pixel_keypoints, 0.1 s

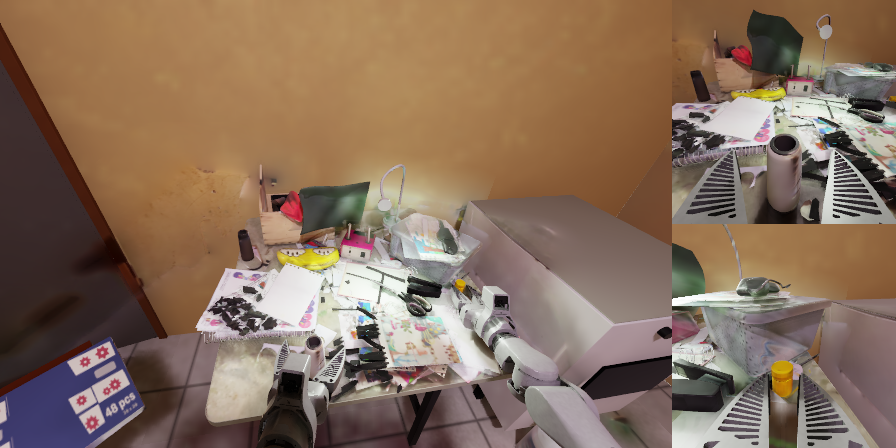R 389 204 844, 3 -26 96, 100 4 -2, 38. L -49 279 602, 11 -15 98, 99 9 -10, 119. Base. Camera 648, 2 -83 -55

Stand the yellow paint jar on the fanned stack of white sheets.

R641629503613596503634598503 L465746504509693503448680503 B500500500
